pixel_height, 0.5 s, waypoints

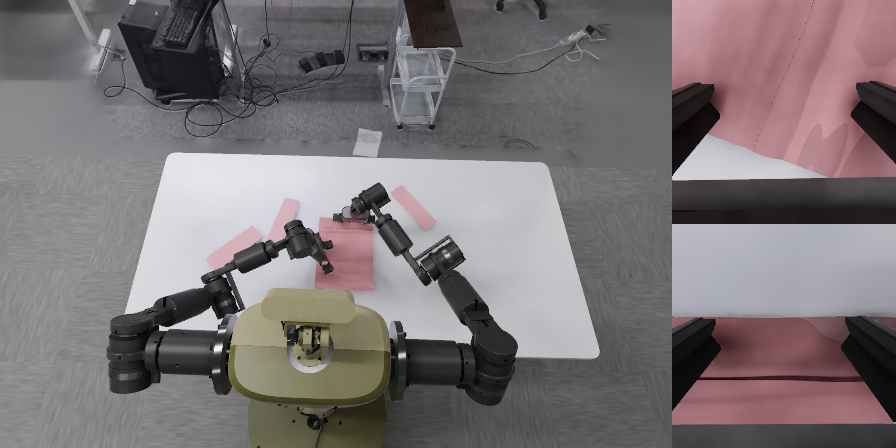R 94 1368 726, 1 94 34, 100 0 -4, 78. L -7 1374 574, 29 95 11, 34 1 -94, 78. Camera 1379, 2 89 46, 100 -2 0

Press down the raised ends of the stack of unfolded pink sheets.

R353220017499499500500 L327257014499500501500
